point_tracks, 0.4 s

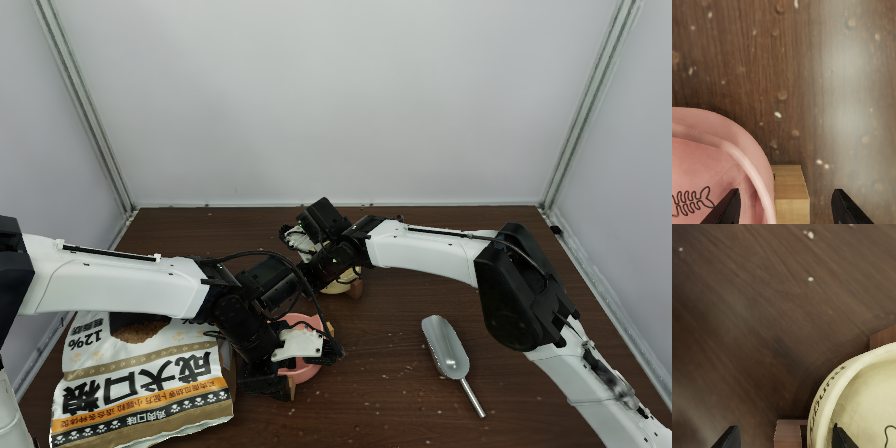R -63 115 841, -44 37 82, 68 -46 57, 55. L -82 258 670, 36 75 56, -7 62 -78, 55. Camera 669, 0 -78 -63
0: (330.0, 262.4, 0.742)
1: (292.2, 289.0, 0.819)
2: (318.2, 269.8, 0.862)
10: (252.6, 336.9, 0.603)
11: (282.8, 401.6, 0.641)
12: (290.5, 359.8, 0.700)

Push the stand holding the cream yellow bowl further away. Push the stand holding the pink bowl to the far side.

0: (330.2, 263.6, 0.746)
1: (292.6, 290.3, 0.823)
2: (318.7, 271.0, 0.865)
10: (253.0, 337.2, 0.604)
11: (283.1, 401.3, 0.643)
12: (290.5, 359.7, 0.701)
